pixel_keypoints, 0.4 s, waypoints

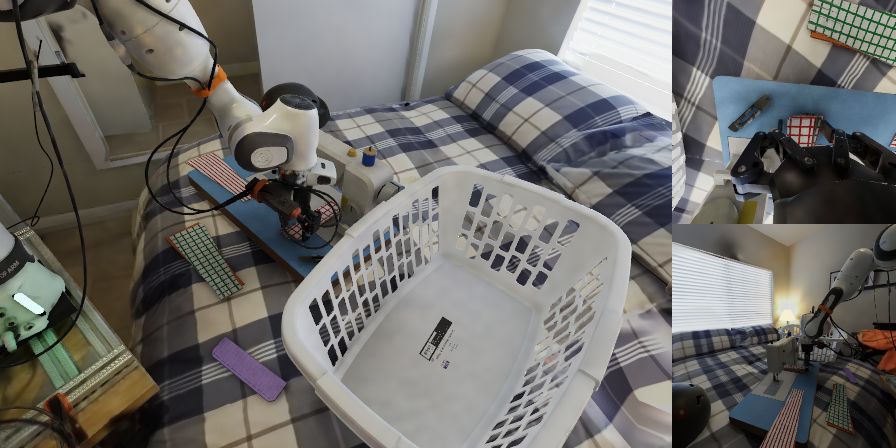R -104 19 901, -9 73 68, -78 -47 40, 66. Camera 732, 2 -71 -70

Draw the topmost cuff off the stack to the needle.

R460455497471523499448499496
